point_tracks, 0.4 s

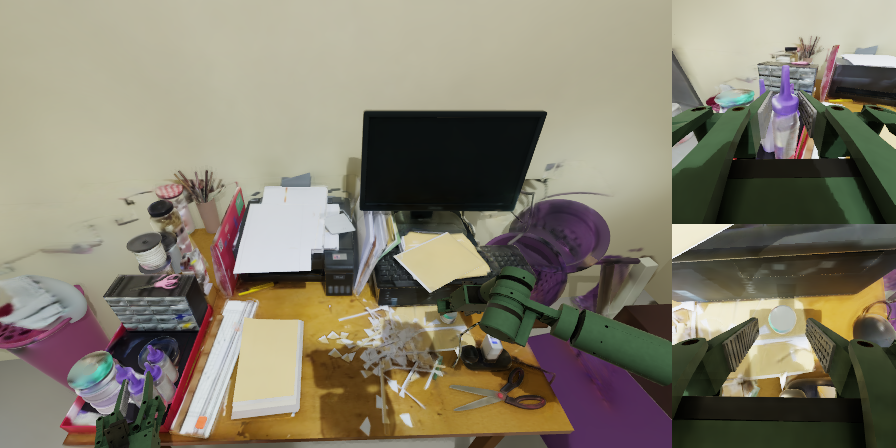R 324 238 876, 2 41 91, 100 1 -2, 59. L -389 316 627, -37 -40 84, 92 -24 29, 31. Base. Camera 802, 0 -78 -63
0: (470.3, 302.9, 0.766)
1: (439.8, 310.7, 0.877)
2: (468.7, 311.3, 0.875)
10: (126.8, 445.3, 0.527)
11: (151.8, 380.2, 0.635)
12: (122.8, 390.4, 0.620)
base: (0.000, 0.000, 0.000)

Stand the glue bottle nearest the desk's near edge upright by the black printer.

0: (473.7, 301.7, 0.747)
1: (441.8, 309.9, 0.858)
2: (471.9, 310.5, 0.856)
10: (130.9, 441.3, 0.518)
11: (154.0, 376.5, 0.625)
12: (127.9, 385.6, 0.611)
